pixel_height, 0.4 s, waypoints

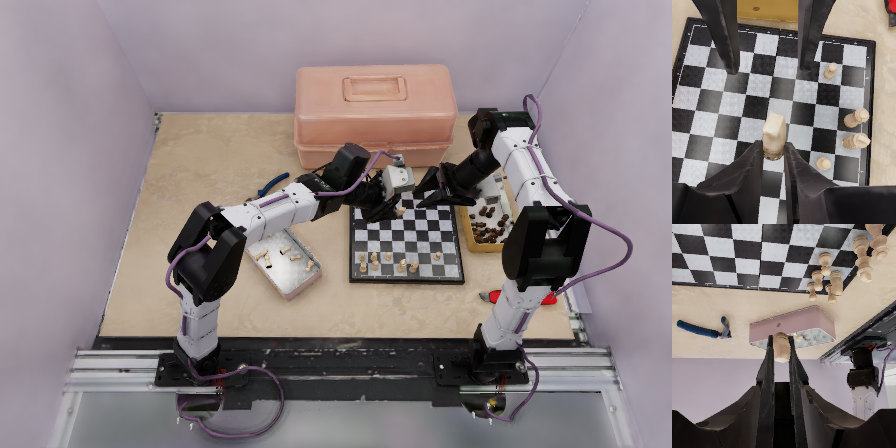R 191 764 492, -49 87 -7, 14 -1 -99, 31. L 134 809 485, 86 50 11, 13 0 -99, 15. Camera 956, 0 87 49, 100 0 0

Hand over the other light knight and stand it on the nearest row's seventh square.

R422199191500500500499 L394210151501500499492
